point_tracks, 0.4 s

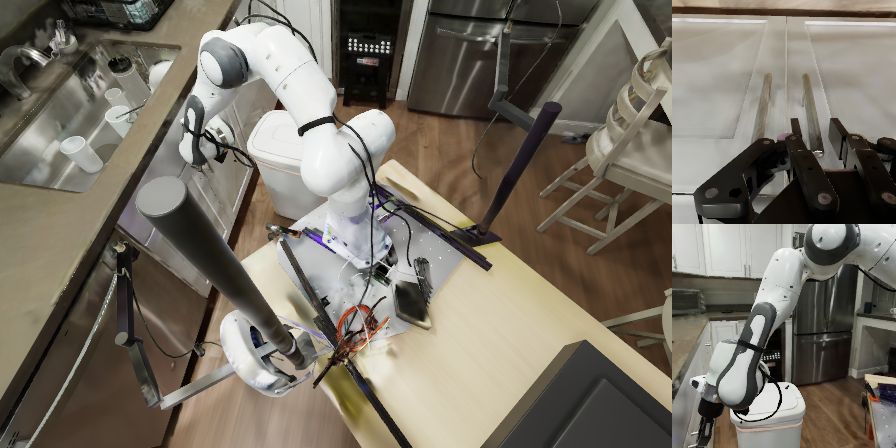R -546 -235 1299, -34 41 84, -14 87 -48, 31. Camera 765, 0 -49 -87
0: (200.3, 147.6, 1.198)
1: (202.8, 160.9, 1.311)
2: (198.5, 170.8, 1.287)

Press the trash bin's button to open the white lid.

0: (205.1, 143.2, 1.174)
1: (207.5, 156.3, 1.289)
2: (202.0, 168.4, 1.259)
